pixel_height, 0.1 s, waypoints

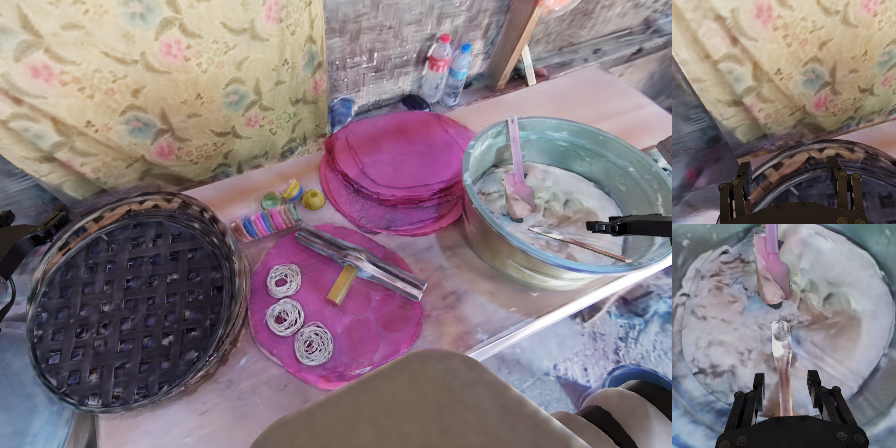R 498 523 352, -14 80 59, 97 0 22, 41. L -471 435 310, -16 28 95, 99 2 16, 72. Camera 711, 0 83 56, 100 0 0

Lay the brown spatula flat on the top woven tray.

R601232169493499498499
